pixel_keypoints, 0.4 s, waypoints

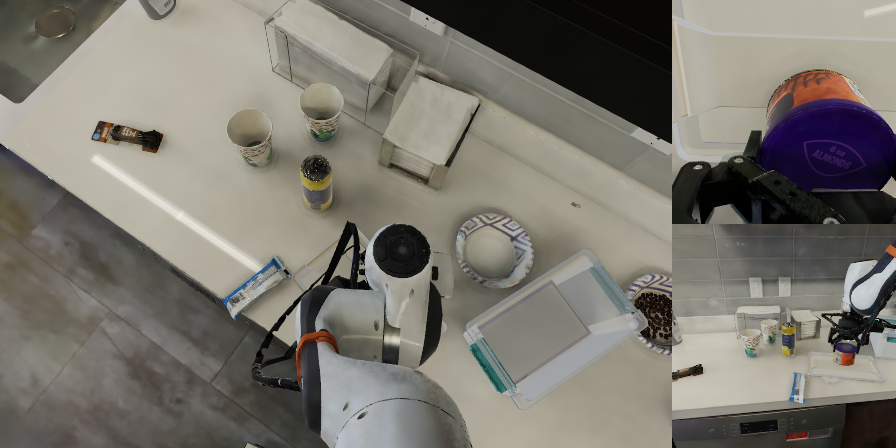R 99 124 922, 7 27 96, -65 -72 25, 88. Camera 959, 1 -33 -94

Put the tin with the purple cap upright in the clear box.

R563575515573636508533568510
